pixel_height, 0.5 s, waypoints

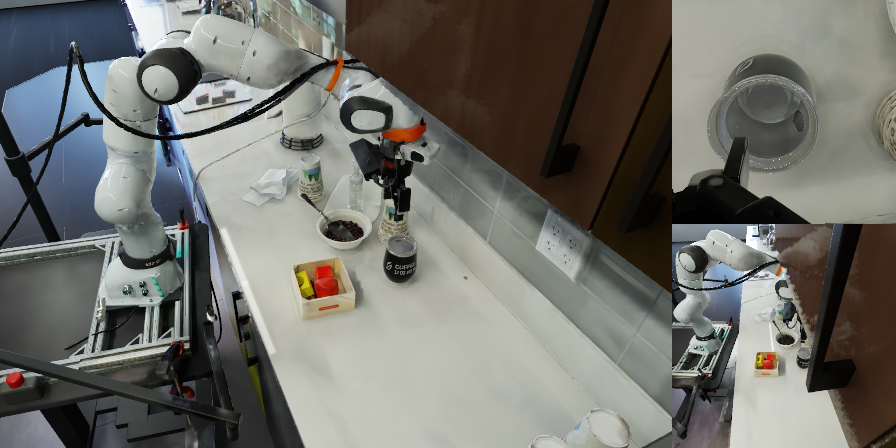R 144 721 958, 0 100 -1, -20 1 98, 88. Camera 925, 0 63 78, 100 0 0

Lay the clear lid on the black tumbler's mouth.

done
